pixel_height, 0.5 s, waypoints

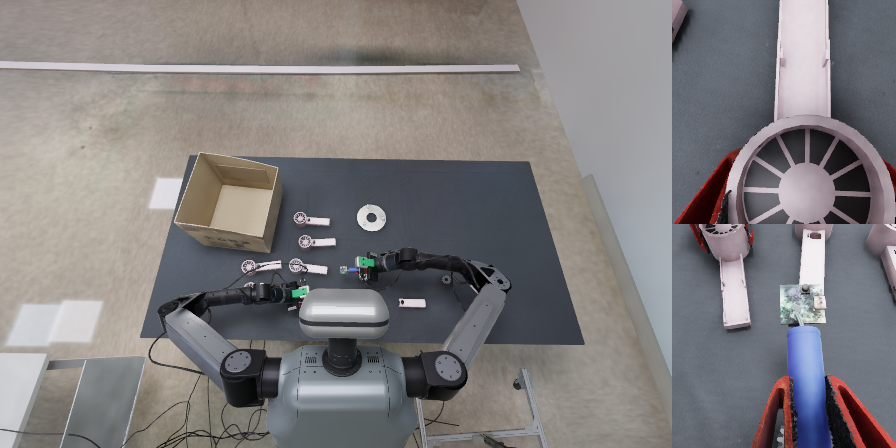R 108 1119 275, -71 71 1, 2 1 100, 19. L -115 1221 186, 57 82 9, 16 -1 -99, 57. Camera 1246, 1 92 39, 100 -2 0

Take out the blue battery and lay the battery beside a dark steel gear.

R359270128500500500481 L304297022500500500521
